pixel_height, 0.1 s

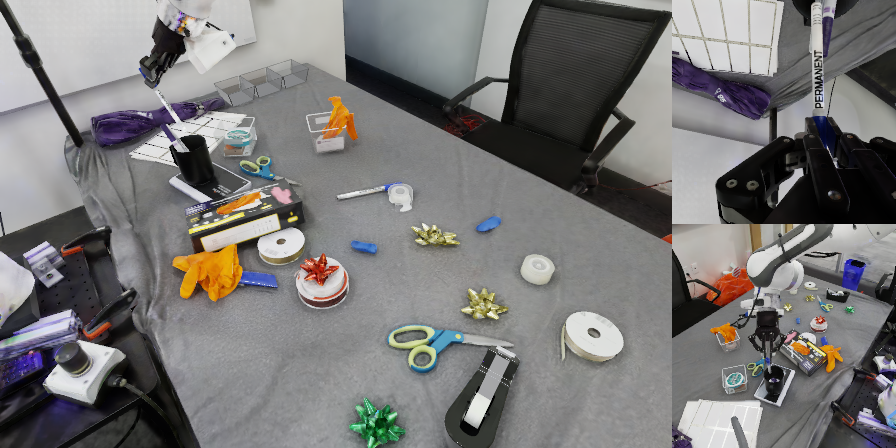R -428 341 874, -64 74 19, -28 0 -96, 14. Camera 611, -4 67 74, 100 6 0

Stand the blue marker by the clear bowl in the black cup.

R164096231500500500486
